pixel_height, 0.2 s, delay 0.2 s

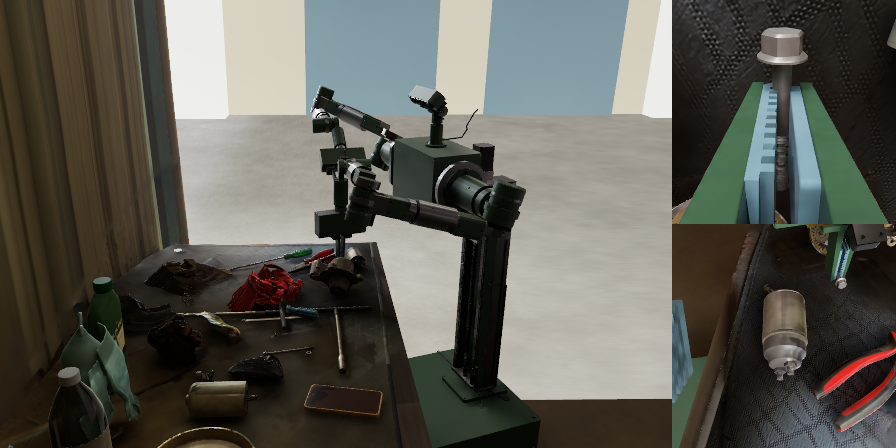R 39 588 1979, 14 59 -80, -99 0 -17, 66. L 13 754 1769, -1 100 -1, 93 1 37, 4. Camera 818, 0 34 94, 100 0 0

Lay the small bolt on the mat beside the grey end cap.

R348186230 L343264029501505499496
